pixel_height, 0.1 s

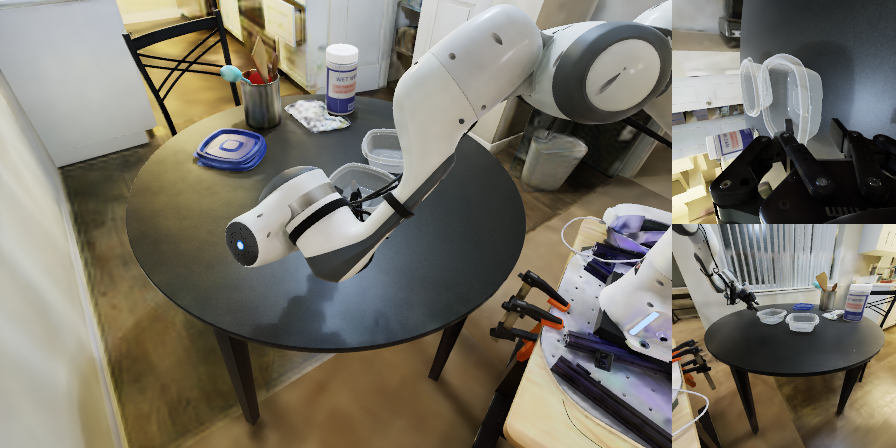R 25 562 643, 44 46 77, -23 89 -40, 46. Camera 641, 2 69 73, 100 -3 0

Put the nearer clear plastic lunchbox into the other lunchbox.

R337206086503499499501
